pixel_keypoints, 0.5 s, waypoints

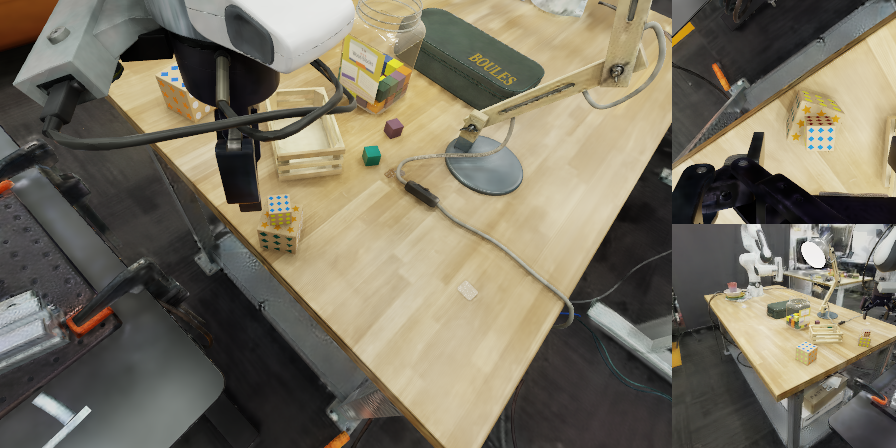R -95 -55 362, -11 53 84, -15 -85 51, 88. Camera 441, 11 -53 -84

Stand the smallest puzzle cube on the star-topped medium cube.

done
